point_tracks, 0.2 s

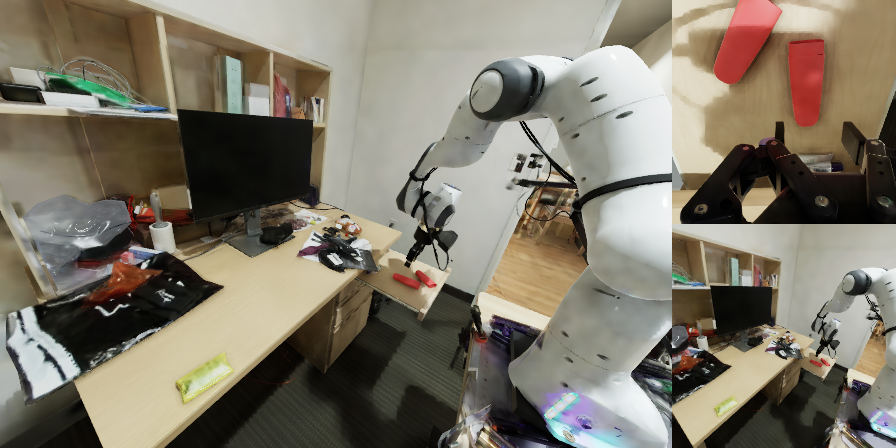R 306 157 990, -25 83 50, -60 27 -75, 56. Camera 549, 11 -90 -42
0: (422.9, 238.7, 0.930)
1: (413.7, 258.6, 1.018)
2: (406.8, 265.8, 0.961)

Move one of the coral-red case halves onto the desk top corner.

0: (425.6, 245.1, 0.930)
1: (416.1, 263.5, 1.024)
2: (409.7, 273.5, 0.952)
